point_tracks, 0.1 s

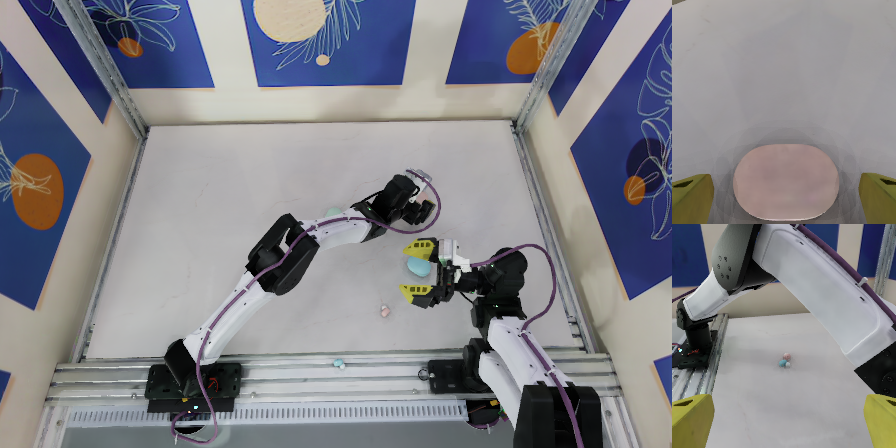R 140 90 831, -99 -14 9, 17 -84 51, 76. L 216 -76 1119, 58 -31 75, 75 57 -34, 71. Camera 961, -1 -52 -86
0: (466.7, 278.3, 0.820)
1: (403.8, 291.3, 0.806)
2: (407.7, 248.2, 0.855)
10: (395.3, 208.5, 1.028)
11: (430.3, 205.2, 1.103)
12: (402.6, 186.8, 1.134)

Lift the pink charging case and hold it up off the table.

0: (466.7, 278.3, 0.819)
1: (403.7, 291.4, 0.806)
2: (407.7, 248.1, 0.855)
10: (396.9, 208.3, 1.035)
11: (431.0, 205.9, 1.112)
12: (403.6, 187.7, 1.143)
